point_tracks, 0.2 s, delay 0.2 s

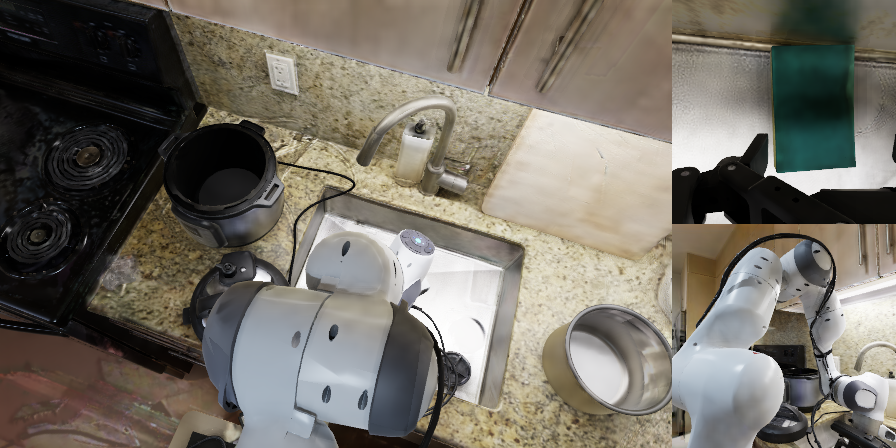R 75 258 1042, -22 66 72, -95 -31 -1, 85. Camera 1114, 0 -45 -89
0: (382.3, 306.1, 0.956)
1: (388.5, 339.5, 1.042)
2: (346.5, 326.0, 1.042)

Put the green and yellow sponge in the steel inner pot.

0: (376.8, 320.9, 0.995)
1: (383.6, 352.5, 1.080)
2: (343.0, 339.8, 1.080)
